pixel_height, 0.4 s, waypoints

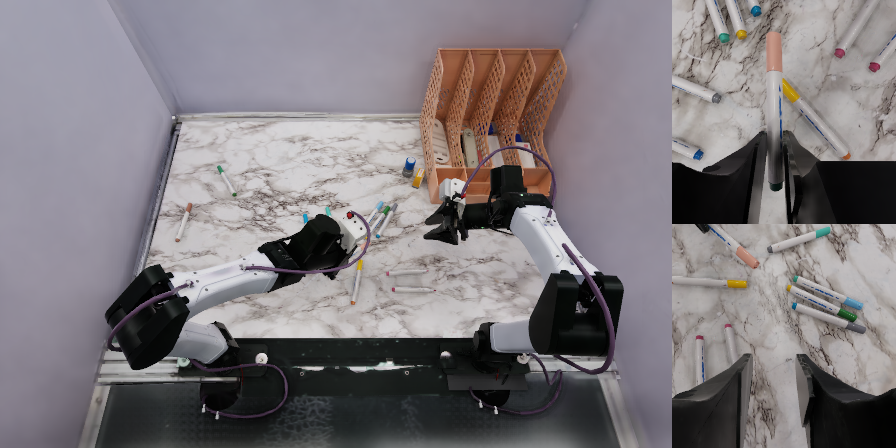R 221 802 436, -88 44 17, 16 -6 98, 34. L 18 866 382, 61 66 44, 60 -2 -80, 12. Camera 959, 0 88 48, 100 0 0

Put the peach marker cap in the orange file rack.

R401236155495481508505 L356248136510568481488
